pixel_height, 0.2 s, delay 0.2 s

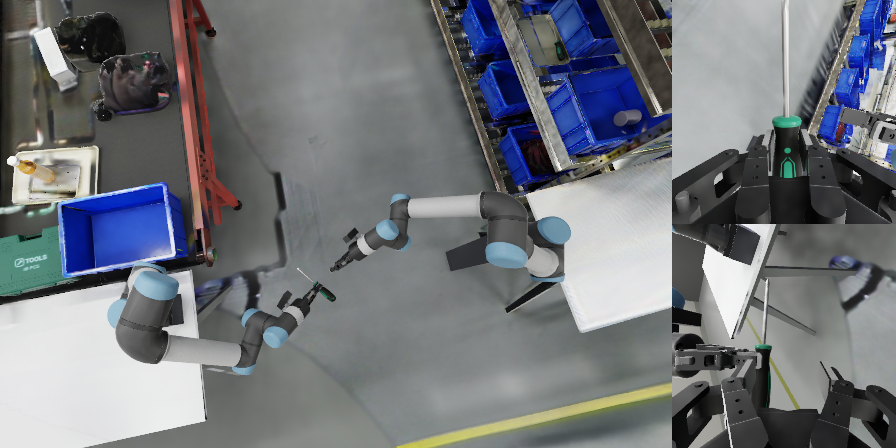R 0 1375 124, -68 60 -42, 38 78 49, 56. L -77 1406 32, 48 64 59, 40 -77 50, 23. Camera 1650, 0 98 21, 100 0 0

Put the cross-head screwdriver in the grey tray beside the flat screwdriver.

R340286270490491498501 L317289244500500500477
